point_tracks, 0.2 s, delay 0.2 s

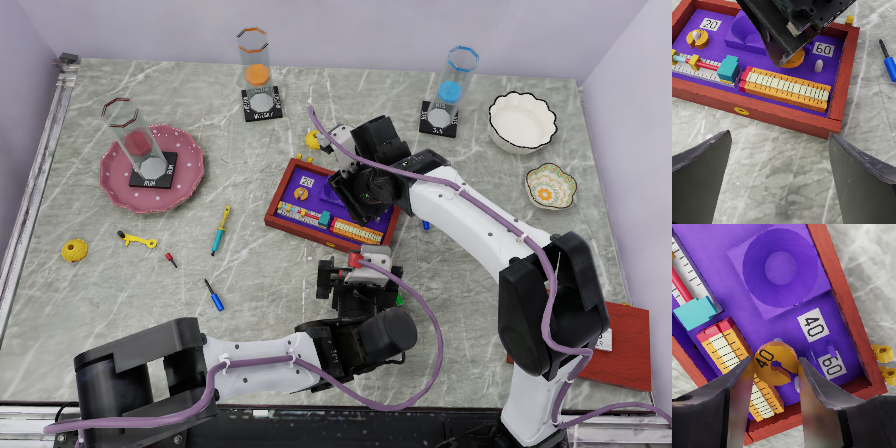R 43 -30 883, -37 3 93, 72 -62 31, 32. L 33 67 813, 4 -78 63, 100 7 3, 74. Camera 851, 5 -40 -92
0: (390.4, 202.9, 0.771)
1: (349.2, 216.7, 0.875)
2: (369.4, 199.0, 0.891)
10: (354.4, 329.1, 0.738)
11: (383.3, 265.8, 0.814)
12: (327.6, 261.9, 0.812)

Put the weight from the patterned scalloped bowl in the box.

0: (388.5, 200.1, 0.768)
1: (348.3, 209.5, 0.872)
2: (362.7, 196.5, 0.884)
10: (354.6, 329.2, 0.738)
11: (383.6, 265.9, 0.814)
12: (327.6, 261.9, 0.812)
